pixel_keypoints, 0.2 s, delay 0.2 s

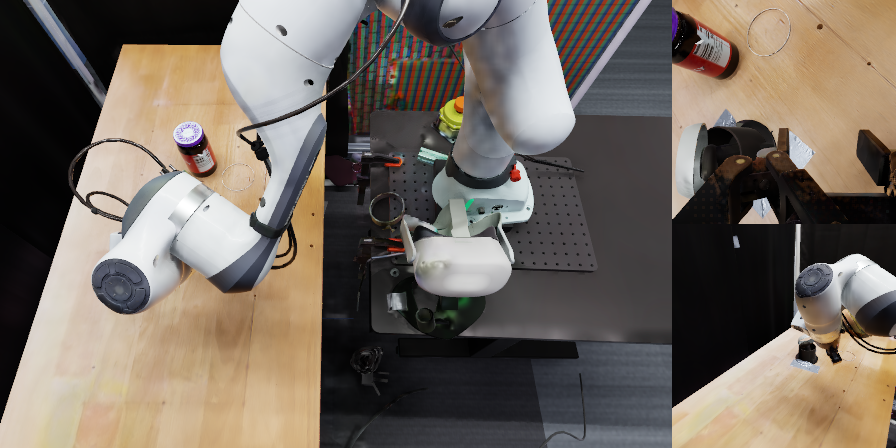R -252 15 823, -2 -17 99, 68 72 14, 50. Camera 884, 0 -46 -89

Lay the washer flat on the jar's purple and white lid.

R376537499391497502414533492
